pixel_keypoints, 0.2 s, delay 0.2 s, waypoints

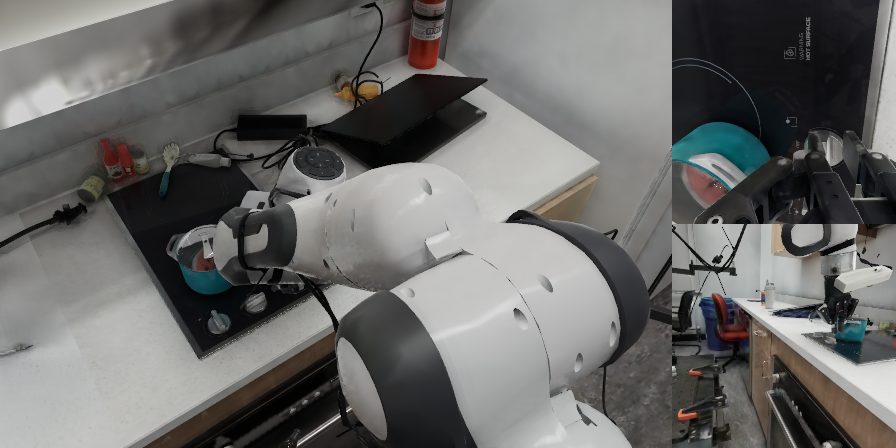R -110 100 1018, -25 53 81, 52 78 -34, 22. Camera 1077, 0 -67 -74

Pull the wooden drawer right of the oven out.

R492515464470554469476589459
